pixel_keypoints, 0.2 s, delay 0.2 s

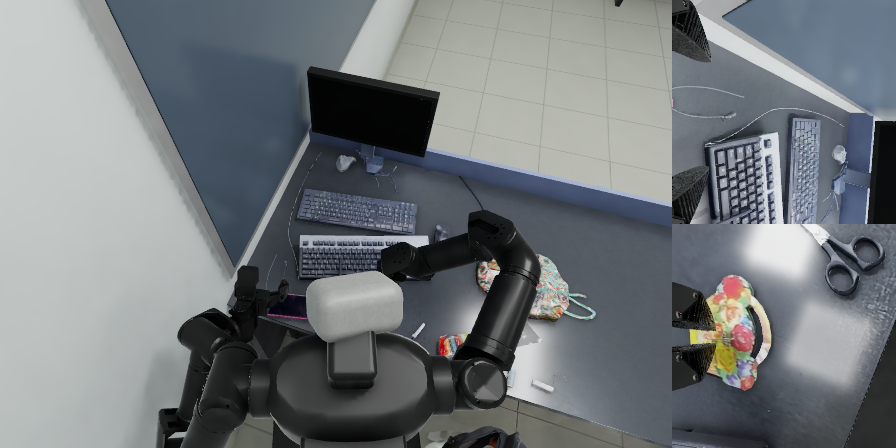R 151 260 1353, 1 48 88, -100 5 -1, 11. L -205 160 1234, 12 -36 92, 99 10 -8, 92. Camera 1302, -1 -55 -84

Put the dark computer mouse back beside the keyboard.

R565565501569583503555582504
